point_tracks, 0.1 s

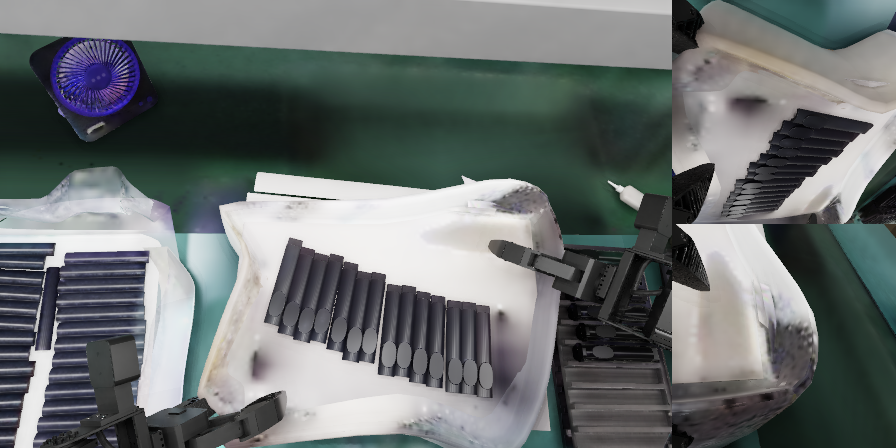R 267 39 788, -52 -25 82, 79 21 57, 92. L -97 221 654, 56 -11 82, 80 -19 -57, 92. Camera 822, 13 -35 -93
0: (573.8, 273.6, 0.690)
1: (482.6, 241.6, 0.755)
2: (525.0, 254.8, 0.820)
10: (188.9, 433.6, 0.555)
11: (294.1, 392.1, 0.622)
12: (232.9, 392.3, 0.686)

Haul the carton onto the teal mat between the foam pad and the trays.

10: (191.5, 423.1, 0.565)
11: (294.2, 383.3, 0.634)
12: (232.6, 383.9, 0.696)
